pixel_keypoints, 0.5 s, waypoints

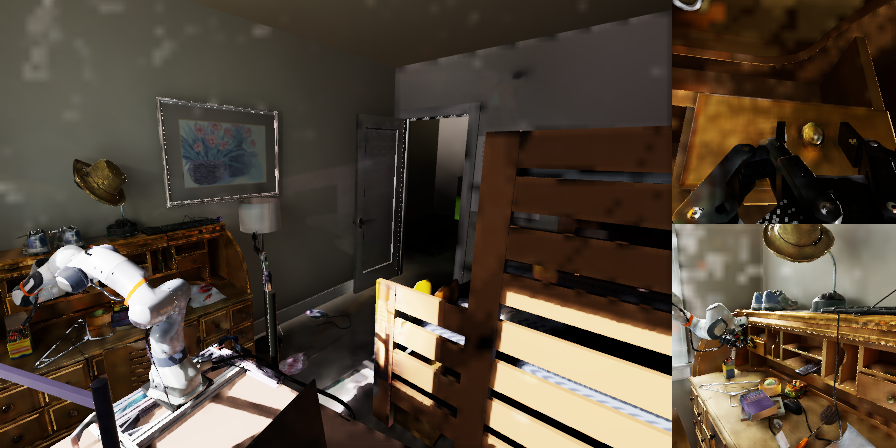R -1472 376 1559, -58 60 54, -56 19 -81, 47. Camera 919, 0 -97 -23

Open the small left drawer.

R206595499208611489200615510
